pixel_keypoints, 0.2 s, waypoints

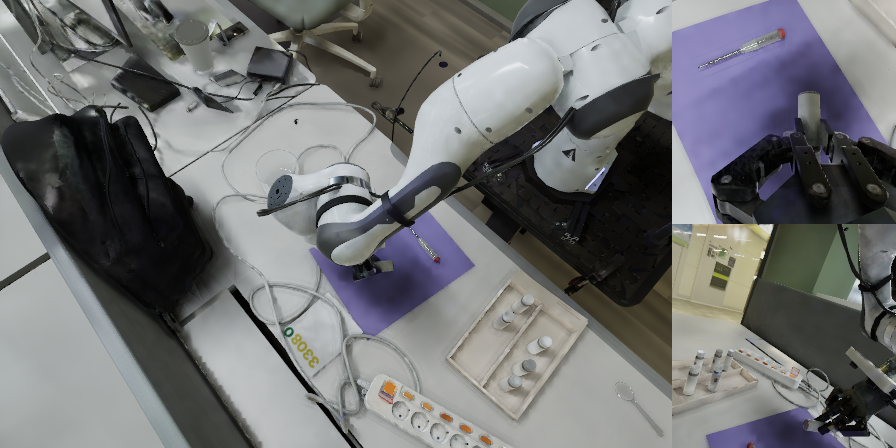R 89 94 977, 55 43 71, 7 83 -56, 23. Camera 983, -1 -46 -89

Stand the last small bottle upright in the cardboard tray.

R523527488548560480550570490
